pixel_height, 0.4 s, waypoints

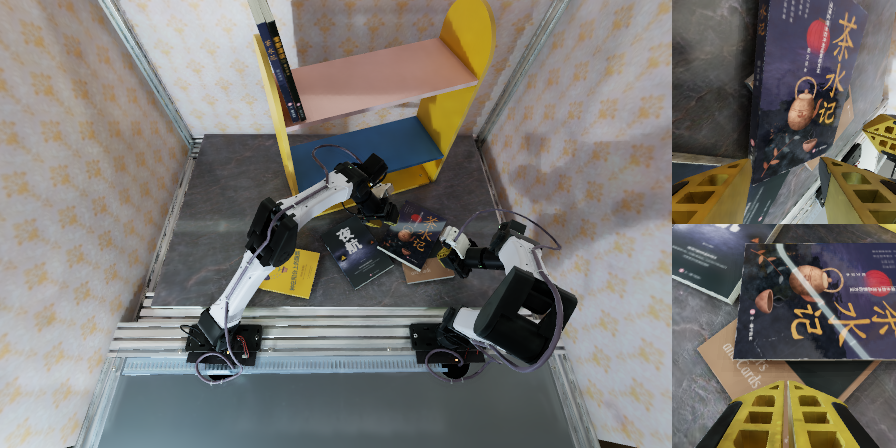R 308 784 326, -56 75 35, 55 1 84, 0. L 154 771 431, 59 78 -20, 73 -62 -28, 45. Camera 854, 0 87 48, 100 0 0

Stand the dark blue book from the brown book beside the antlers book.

R441257070500501500500 L386226078495507498501
